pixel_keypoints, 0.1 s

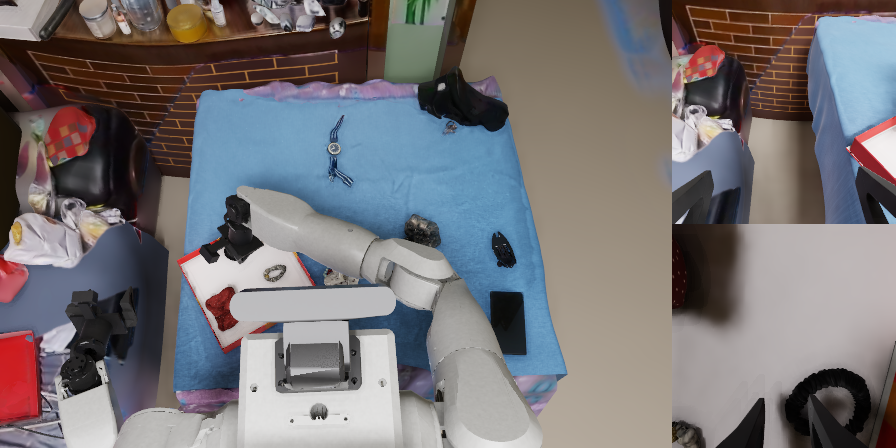R -249 83 1410, -21 60 77, -65 -67 35, 27. L -508 156 1247, -3 -68 74, 100 -5 0, 89. Camera 1343, -2 -43 -90

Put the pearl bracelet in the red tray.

R412498475414552477401529478 L260669500300601500252605500
